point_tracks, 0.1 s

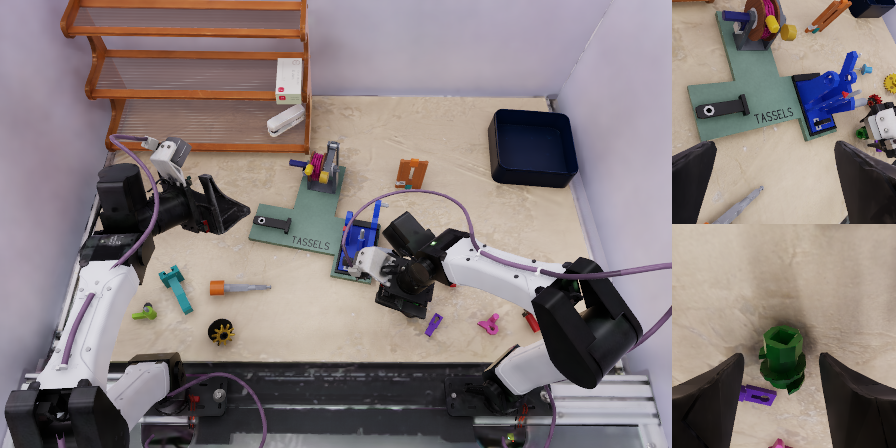R 150 155 991, -25 41 88, 26 -84 47, 55. L -197 -36 871, 64 -41 65, 75 16 -64, 89. Camera 966, 1 -48 -88
0: (434.3, 281.4, 0.886)
1: (405.6, 316.6, 0.973)
2: (412.4, 282.9, 1.008)
10: (169.3, 232.6, 0.793)
11: (245.8, 208.4, 0.836)
12: (209.2, 200.5, 0.906)

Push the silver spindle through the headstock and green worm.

0: (434.2, 281.5, 0.886)
1: (405.6, 315.7, 0.974)
2: (412.2, 283.7, 1.008)
10: (169.4, 232.6, 0.793)
11: (246.0, 208.4, 0.836)
12: (209.0, 200.5, 0.906)
